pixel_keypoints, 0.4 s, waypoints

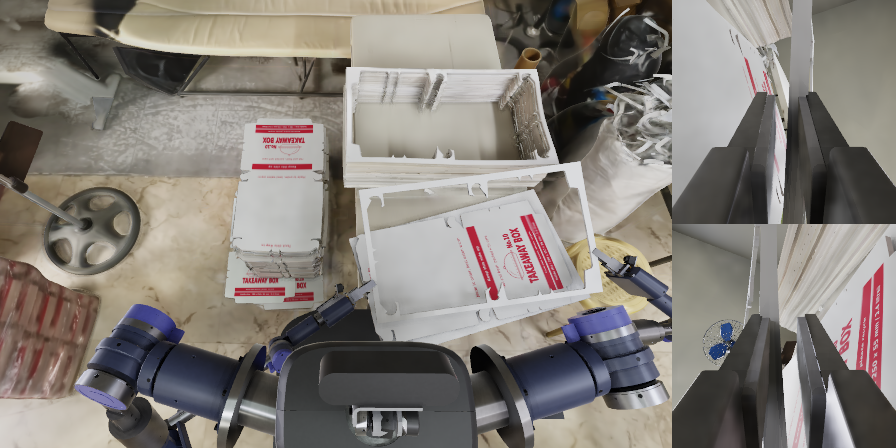R 768 86 1141, -75 -63 19, 19 7 98, 11. L 99 175 1119, 83 -53 19, 15 -12 -98, 9. Camera 1212, -1 -37 -93

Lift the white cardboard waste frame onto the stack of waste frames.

R780533503747490508744491499 L486540520521510521520511513
